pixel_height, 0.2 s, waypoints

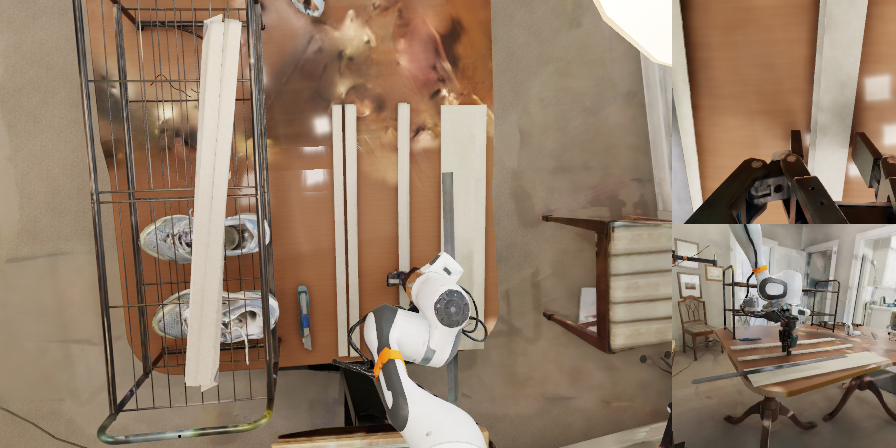R 287 1109 -230, 0 100 0, -100 0 -2, 42. Camera 1122, 9 99 -9, 100 -9 0

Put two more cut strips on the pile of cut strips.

R406273013500500500461
